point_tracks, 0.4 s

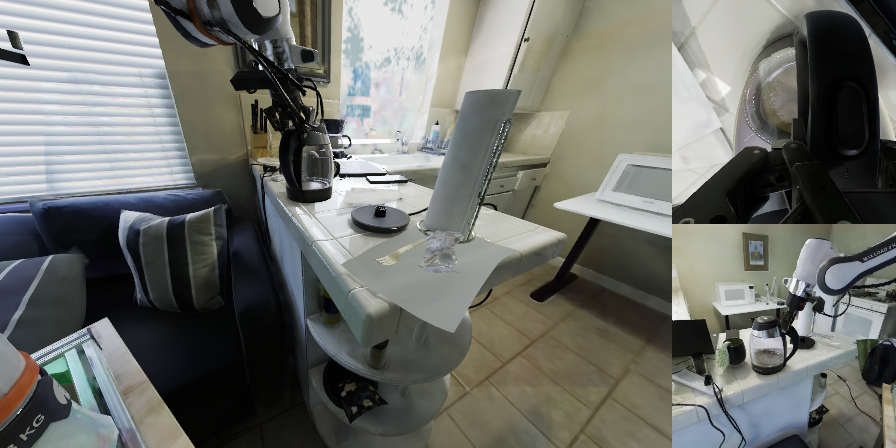R -112 -224 592, 8 74 67, -93 -18 31, 37. Camera 227, 3 -90 -43
0: (285.3, 93.2, 0.511)
1: (304.7, 143.6, 0.583)
2: (286.8, 142.3, 0.601)

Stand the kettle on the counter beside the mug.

0: (284.8, 90.3, 0.505)
1: (307.5, 141.8, 0.574)
2: (284.1, 140.2, 0.597)
